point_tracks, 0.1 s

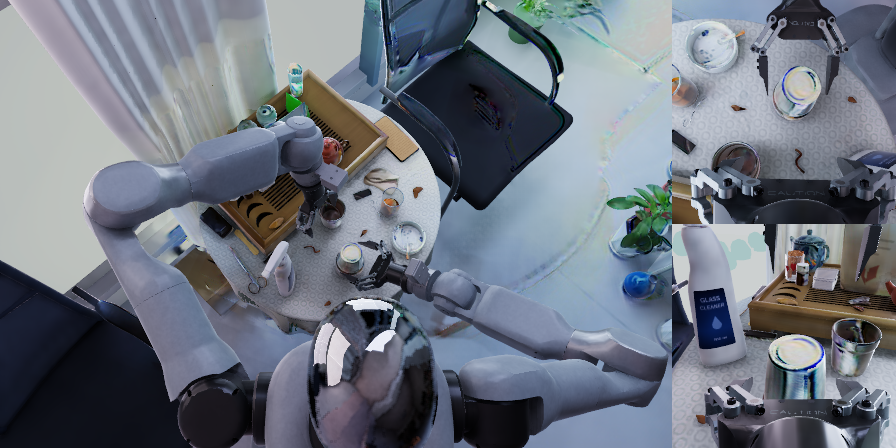R 36 87 1289, -76 -23 60, 49 -81 31, 92. L -32 -6 1233, 14 52 85, -53 76 -38, 101. Camera 1311, 2 -35 -94
0: (389.0, 271.6, 1.217)
1: (339.4, 276.6, 1.272)
2: (360.6, 239.9, 1.306)
10: (314.6, 193.7, 1.132)
11: (309.4, 240.8, 1.210)
12: (336.1, 203.2, 1.256)

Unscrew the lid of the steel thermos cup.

0: (388.4, 273.7, 1.232)
1: (339.6, 278.6, 1.288)
2: (360.5, 242.5, 1.323)
10: (326.3, 204.0, 1.127)
11: (318.4, 249.4, 1.208)
12: (348.7, 213.3, 1.249)
